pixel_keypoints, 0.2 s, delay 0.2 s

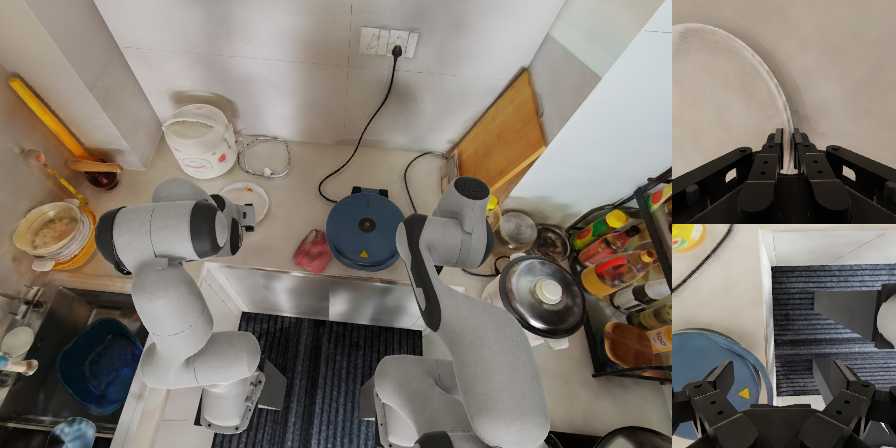R 251 93 980, -4 50 86, -12 85 -50, 85. L -355 11 1307, -5 19 98, 8 98 -19, 8. Camera 1405, 2 -48 -88

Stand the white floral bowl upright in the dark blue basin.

L392485464401499468401492467
